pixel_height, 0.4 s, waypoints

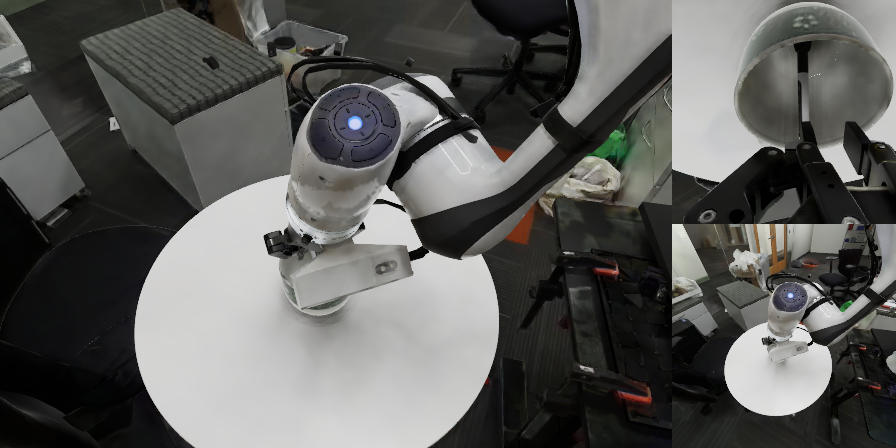R -47 490 417, -17 90 41, -94 -2 -34, 28. Camera 610, -1 72 69, 100 2 0

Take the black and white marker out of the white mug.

R319251122497500496501
